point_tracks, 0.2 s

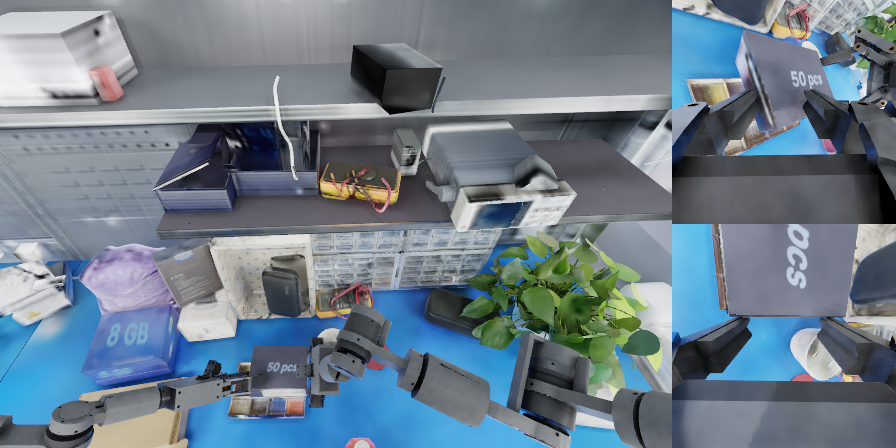R -60 371 802, -22 43 87, -2 -90 44, 72. L -196 368 765, 64 18 75, 77 -20 -61, 51. Base. Camera 926, -1 -72 -69
0: (320.9, 370.3, 0.697)
1: (311.8, 392.6, 0.782)
2: (312.4, 352.0, 0.822)
10: (206.8, 388.1, 0.675)
11: (263.2, 379.3, 0.744)
12: (245.1, 376.5, 0.787)
base: (0.000, 0.000, 0.000)

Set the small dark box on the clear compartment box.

0: (318.2, 372.7, 0.702)
1: (309.5, 394.8, 0.786)
2: (310.1, 353.9, 0.827)
10: (204.7, 390.7, 0.679)
11: (260.9, 381.7, 0.748)
12: (243.2, 378.8, 0.791)
